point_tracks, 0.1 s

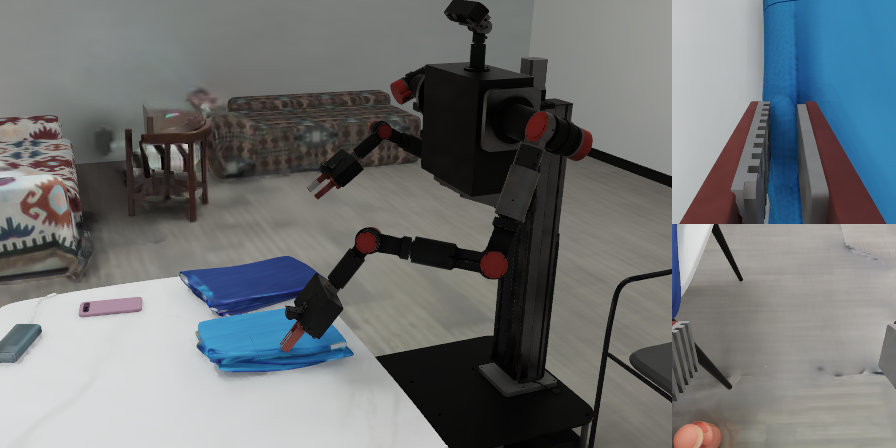R -66 -105 2374, -75 66 -3, -32 -33 89, 70. L -109 269 1668, -60 78 16, -21 -34 92, 9. Camera 888, 0 -94 -34
0: (343.7, 166.5, 2.378)
1: (319.5, 195.3, 2.334)
2: (311.1, 187.1, 2.414)
10: (319.2, 303.1, 1.649)
11: (286.2, 340.9, 1.681)
12: (288.1, 347.4, 1.654)

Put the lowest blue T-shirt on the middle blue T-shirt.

0: (343.7, 166.6, 2.378)
1: (319.5, 195.3, 2.334)
2: (311.1, 187.1, 2.414)
10: (319.4, 304.6, 1.646)
11: (285.7, 340.5, 1.687)
12: (288.9, 351.1, 1.643)
